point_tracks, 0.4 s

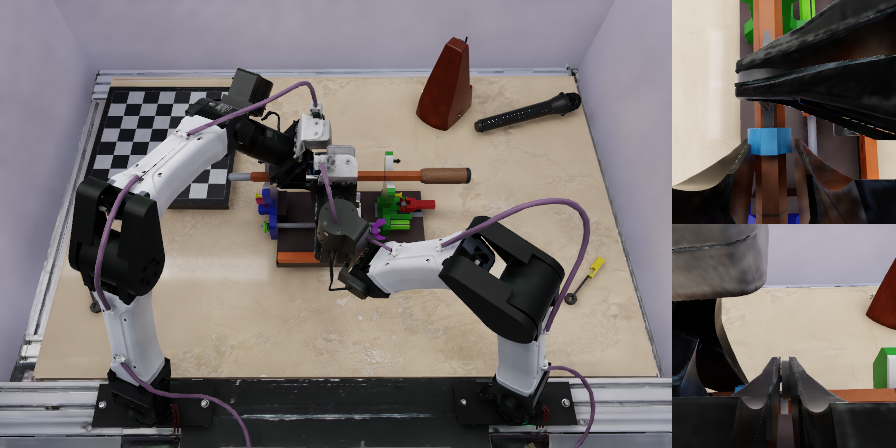R -1 -109 934, 2 -90 43, 100 1 -1, 7. L -40 -86 976, 81 27 51, -1 89 -46, 27. Camera 957, -1 -48 -88
0: (333.9, 223.6, 0.883)
1: (327.4, 160.9, 0.934)
2: (343.0, 161.1, 0.934)
10: (255.2, 154.0, 0.914)
11: (313.8, 187.7, 0.965)
12: (314.5, 165.5, 0.987)

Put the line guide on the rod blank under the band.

10: (260.5, 154.7, 0.913)
11: (318.9, 185.7, 0.967)
12: (319.0, 169.3, 0.984)
